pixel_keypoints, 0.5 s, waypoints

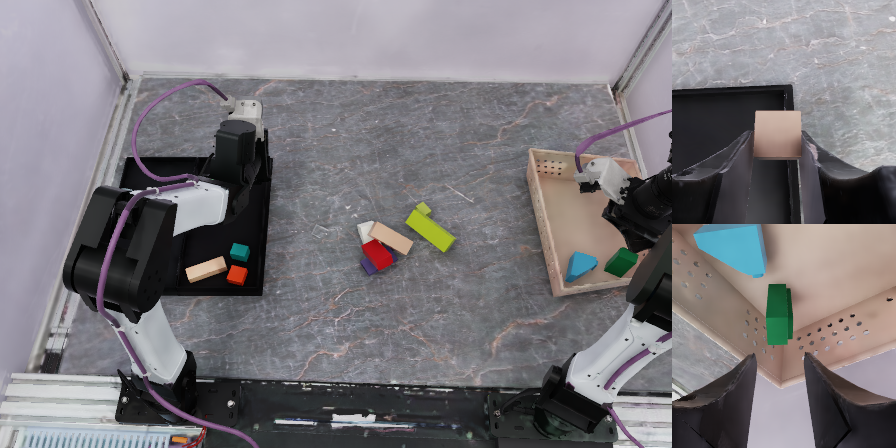R 509 22 943, -14 41 90, 48 -77 42, 35. L -155 -127 1072, 6 -50 87, 100 2 -6, 29. Camera 955, -1 -50 -87

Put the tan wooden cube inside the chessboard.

R844474500791540499799499501 L398457557412408546403408543
